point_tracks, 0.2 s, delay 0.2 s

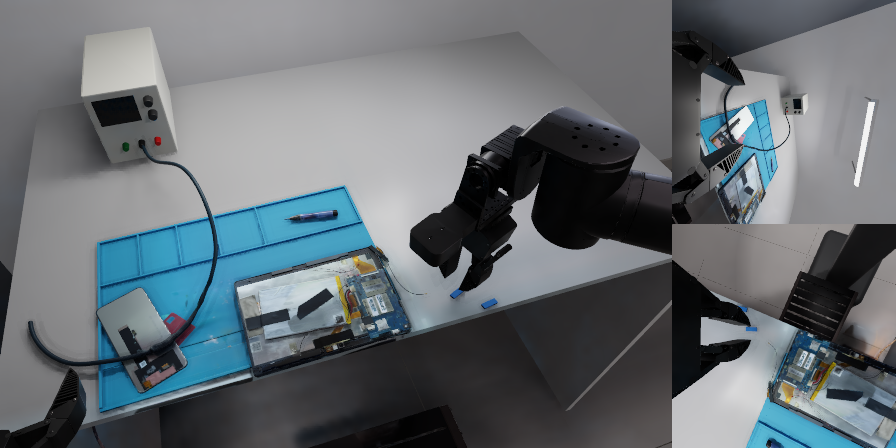R 188 78 751, -1 65 76, -65 -58 49, 25. L -330 155 540, -1 -55 83, 100 1 2, 94. Camera 659, 0 -65 -76
0: (477.4, 223.8, 0.660)
1: (470.7, 284.7, 0.739)
2: (447.8, 265.8, 0.762)
10: (-32.5, 471.6, 0.440)
11: (87.7, 365.7, 0.541)
12: (-17.7, 364.8, 0.539)

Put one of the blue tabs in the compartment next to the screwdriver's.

0: (476.7, 234.8, 0.671)
1: (471.1, 293.6, 0.751)
2: (447.8, 274.5, 0.774)
